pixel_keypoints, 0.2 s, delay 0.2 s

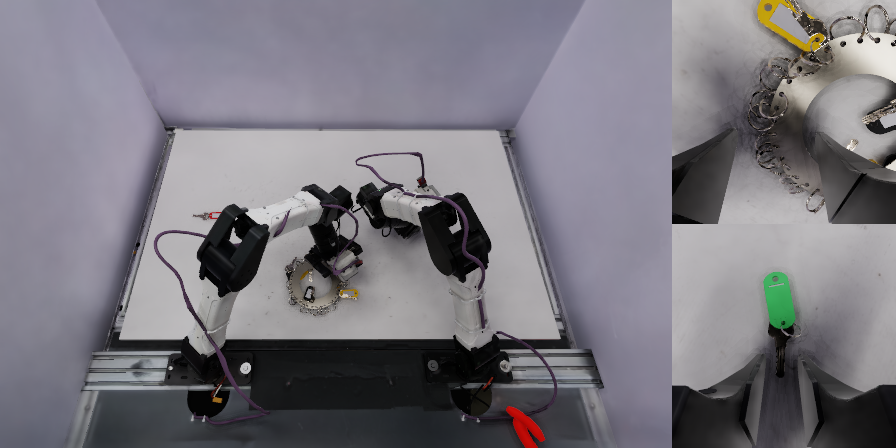R 229 -1 1095, 74 -4 67, 46 76 -46, 29. L -5 113 1021, 32 77 55, -79 54 -29, 67. Camera 964, 0 -51 -86

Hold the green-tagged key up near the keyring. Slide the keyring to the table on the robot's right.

R551504505574495504582510507 L484515505487579505510553504
